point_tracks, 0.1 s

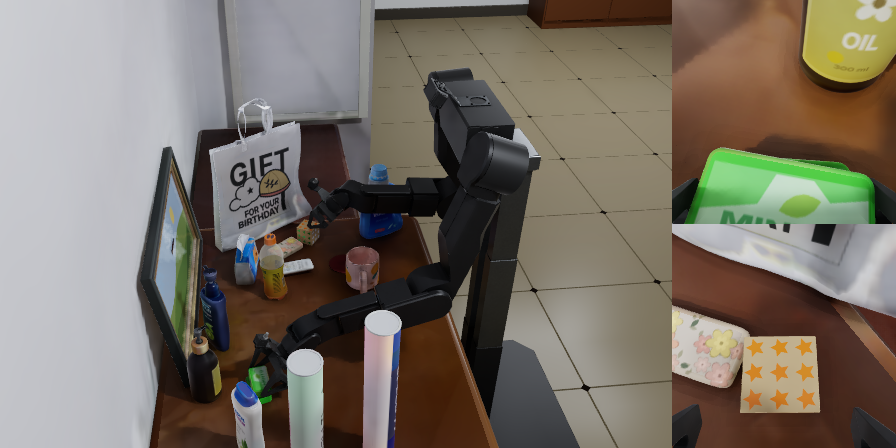R -59 -17 2186, -57 46 68, 46 -51 73, 81. L -188 383 1696, -70 71 7, -43 -50 75, 87. Camera 1312, 0 -83 -56
0: (339.1, 200.6, 2.104)
1: (309.4, 226.9, 2.149)
2: (324.7, 210.8, 2.223)
10: (293.3, 346.3, 1.687)
11: (251.8, 366.1, 1.736)
12: (266.8, 395.3, 1.656)

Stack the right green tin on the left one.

0: (339.1, 200.6, 2.104)
1: (309.3, 227.0, 2.149)
2: (324.8, 210.7, 2.223)
10: (292.1, 346.2, 1.683)
11: (252.9, 371.1, 1.716)
12: (262.3, 389.4, 1.666)
